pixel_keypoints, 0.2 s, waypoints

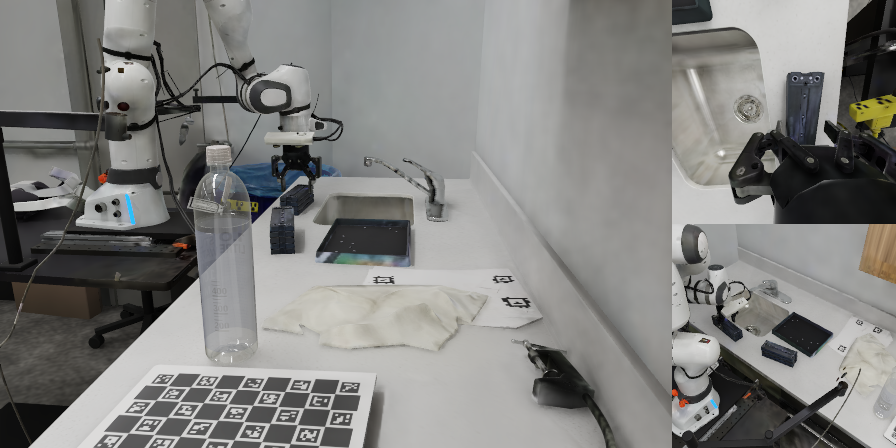R -112 -94 1537, 0 96 28, -98 -6 20, 76. Camera 387, -1 -96 -28

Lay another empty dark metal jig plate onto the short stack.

R460389499471451502452451496
